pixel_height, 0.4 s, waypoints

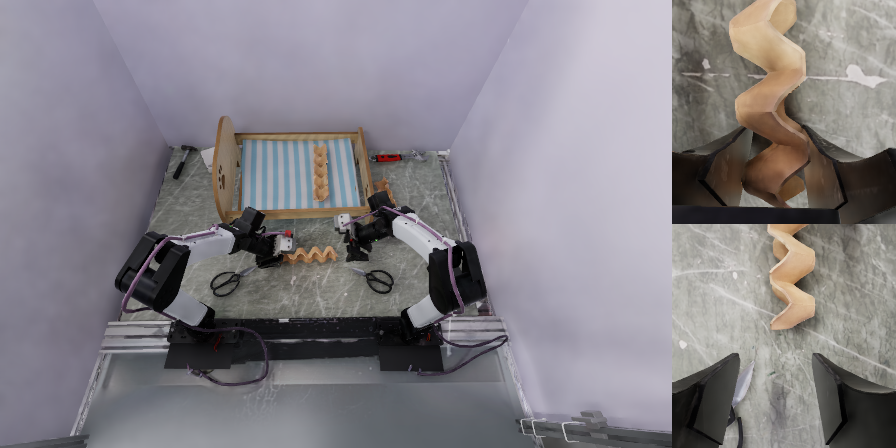R 90 890 433, -74 67 -6, -9 -1 100, 62. L -129 954 425, 67 74 6, 4 5 -100, 43. Camera 974, 5 86 51, 100 -6 0

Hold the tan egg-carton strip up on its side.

R333248089500499508499 L279258020500500501498
